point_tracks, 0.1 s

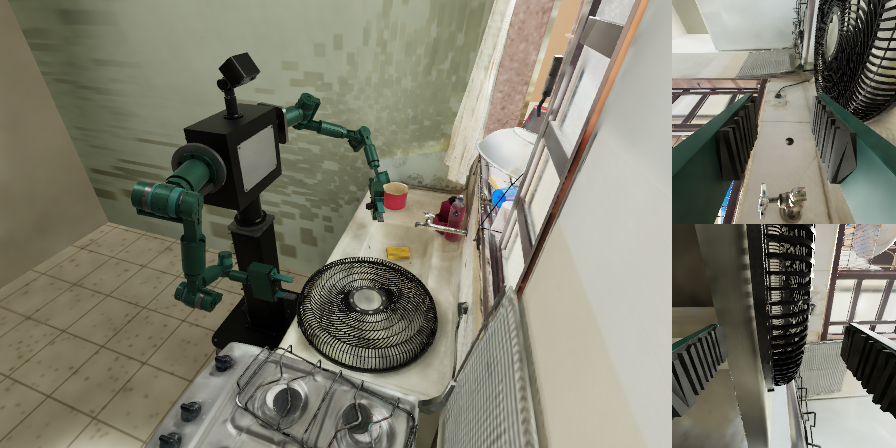R -167 242 1278, 94 15 -31, -5 -84 -55, 79. L 187 -35 1414, 4 56 -83, 1 83 56, 36. Camera 962, 0 -83 -56
0: (263.3, 282.1, 1.315)
1: (292.9, 298.0, 1.305)
2: (289.7, 278.6, 1.251)
10: (377.0, 200.9, 1.513)
11: (380.7, 221.1, 1.430)
12: (381.6, 209.8, 1.398)

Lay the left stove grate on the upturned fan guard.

0: (262.7, 277.3, 1.301)
1: (292.5, 292.3, 1.288)
2: (289.3, 274.1, 1.239)
10: (377.1, 200.9, 1.513)
11: (380.7, 221.1, 1.430)
12: (381.6, 209.7, 1.398)
